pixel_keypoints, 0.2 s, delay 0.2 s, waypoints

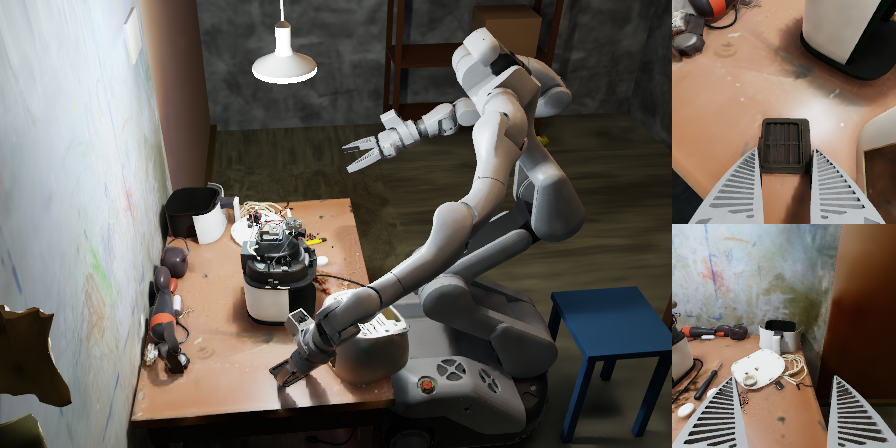R 39 -211 2166, -92 37 14, -10 -57 82, 119. L -106 373 1671, -32 50 81, 77 -36 53, 68. Camera 1269, 0 -83 -56

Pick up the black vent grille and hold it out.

R546383498516419499509392490 L472689493469703490446723495
